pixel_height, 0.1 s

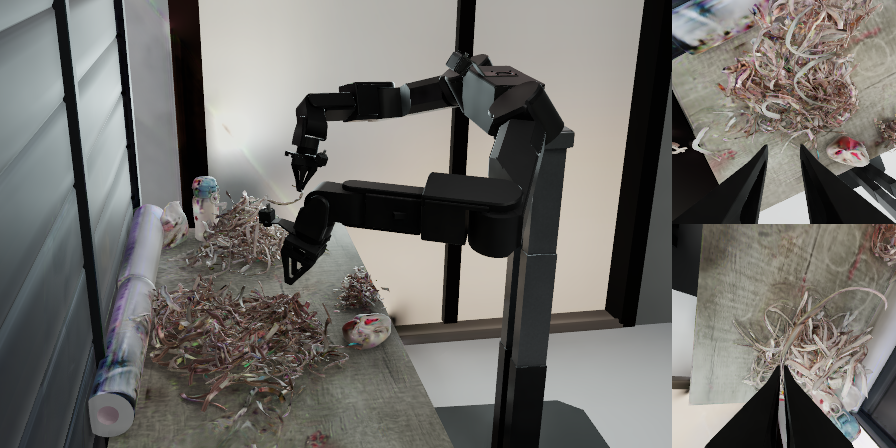R -97 649 2068, -20 96 -22, -86 -27 -42, 4. L -82 621 1416, -35 93 12, 29 -1 96, 35. Camera 848, 0 34 94, 100 0 0

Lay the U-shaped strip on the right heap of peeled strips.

R284181215503499498496 L293275227500500500501
